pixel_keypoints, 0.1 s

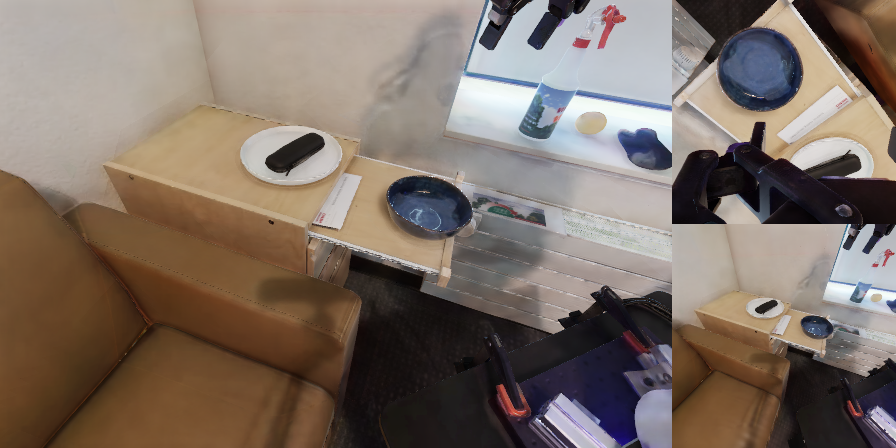R 220 -223 411, -23 60 76, -87 22 -44, 85. Camera 492, 5 -71 -71

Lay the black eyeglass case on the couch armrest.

R690093582664216551602210583
